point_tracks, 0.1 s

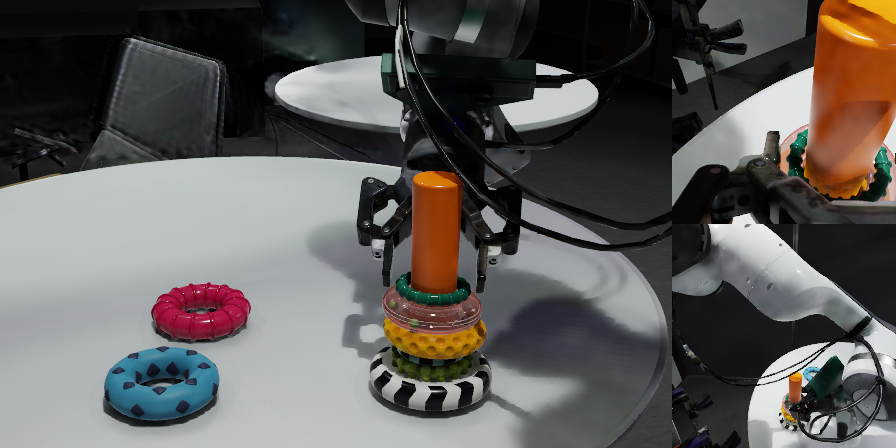R 81 47 856, -13 78 -62, -99 -5 14, 70. Camera 456, 0 -93 -36
0: (442.3, 173.1, 0.931)
1: (487.8, 283.5, 0.850)
2: (379.7, 277.1, 0.863)

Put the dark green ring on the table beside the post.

0: (442.3, 172.9, 0.931)
1: (462.9, 281.7, 0.853)
2: (404.3, 278.2, 0.860)
